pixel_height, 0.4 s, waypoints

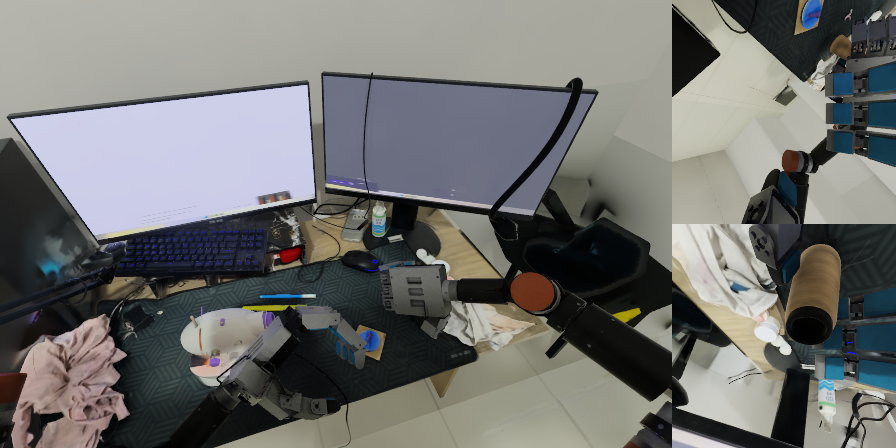R 209 666 483, 56 54 63, 74 1 -67, 31, tips -99 -61 139, -103 -117 138, -66 -115 124, -43 -136 124. L -1 518 207, 77 54 -34, 40 2 92, 52, tips -102 61 138, -107 128 140, -78 141 138, -49 152 132. Base. Camera 743, -1 66 75, 100 1 0

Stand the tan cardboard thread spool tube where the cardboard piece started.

R423294076501501501498t500500500i500500500m500501499r500500500 L340385225500500500503t500500500i500499500 B500500500
